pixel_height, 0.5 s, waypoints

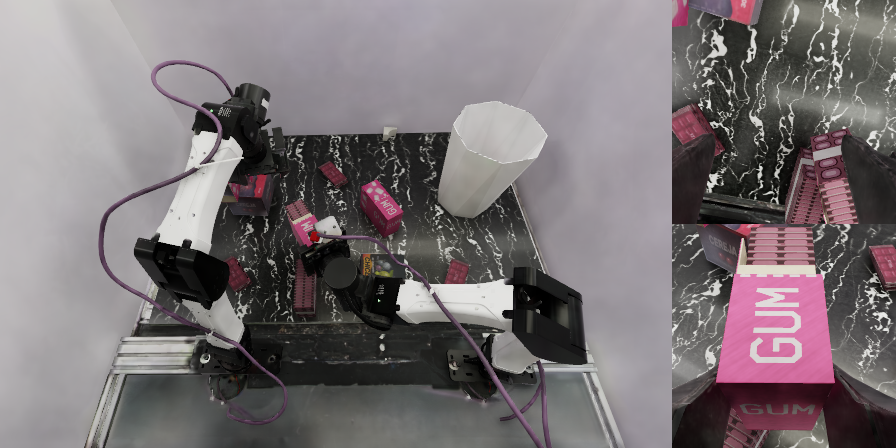R -65 643 337, -48 15 87, 87 -1 48, 54. L -190 581 485, -10 88 47, 98 0 22, 84. Camera 850, -2 86 51, 100 2 0

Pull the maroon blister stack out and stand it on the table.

R315242207500500500460 L284183249501472501501
